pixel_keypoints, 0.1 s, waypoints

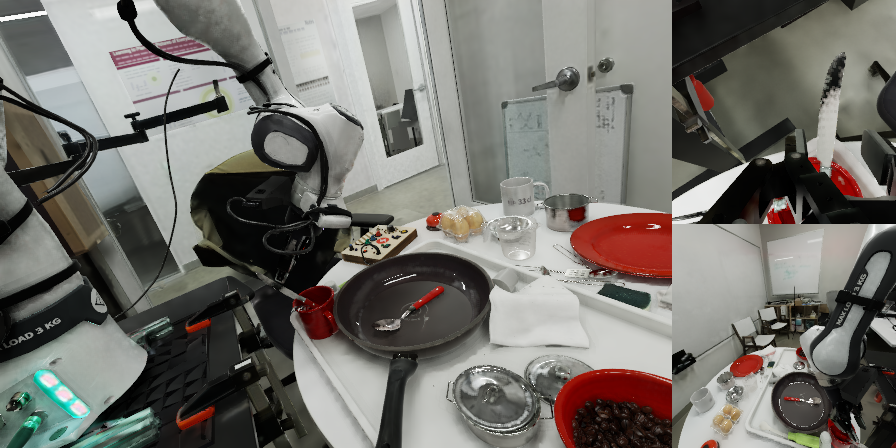R -106 99 692, -37 82 44, 19 -40 90, 46. Camera 450, -28 -90 -34

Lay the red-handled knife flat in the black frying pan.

R464499507442579514453557505
